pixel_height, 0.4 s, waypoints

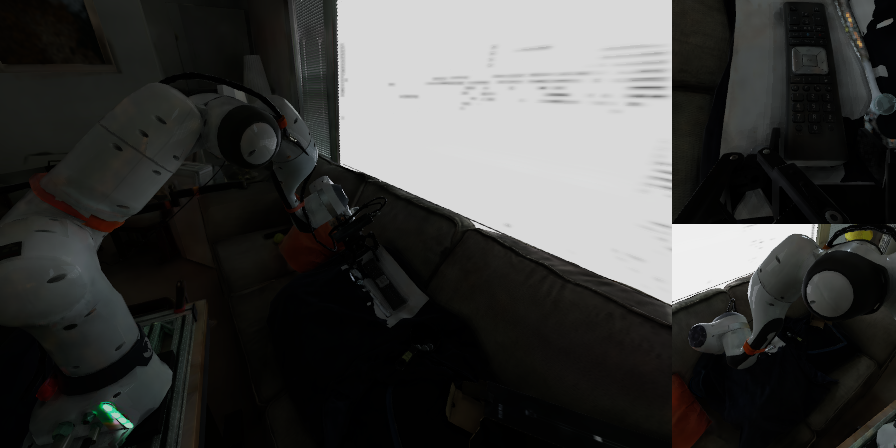R 106 571 787, 51 82 -26, -85 44 -29, 67. Camera 969, -1 46 89, 100 2 0

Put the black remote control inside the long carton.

R370265397502498500501
